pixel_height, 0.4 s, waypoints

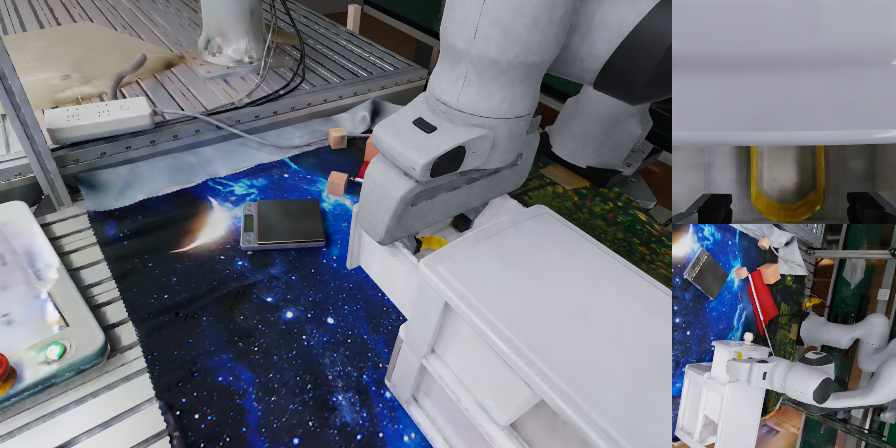R 129 297 329, 0 100 0, -84 0 -54, 63. Camera 453, 4 66 75, 100 -6 0

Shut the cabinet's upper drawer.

R440227164500500500502
